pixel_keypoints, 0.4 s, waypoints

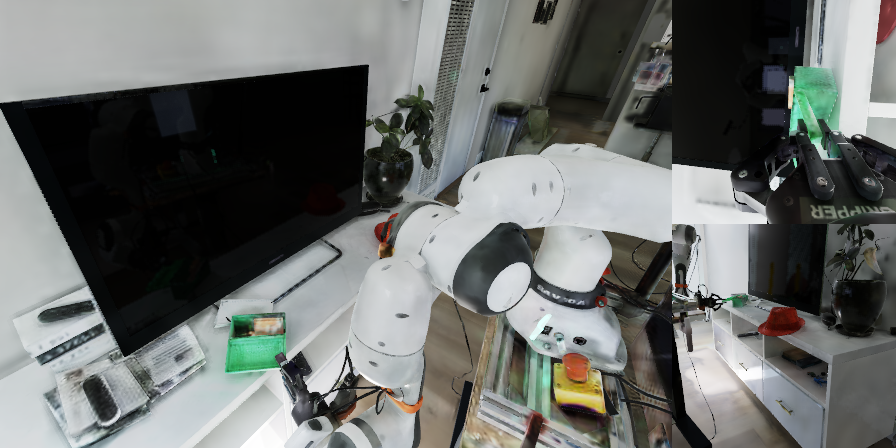R -132 331 783, -57 -51 64, -4 80 60, 19. Camera 744, 3 -84 -54

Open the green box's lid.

R469767437443703468444712449
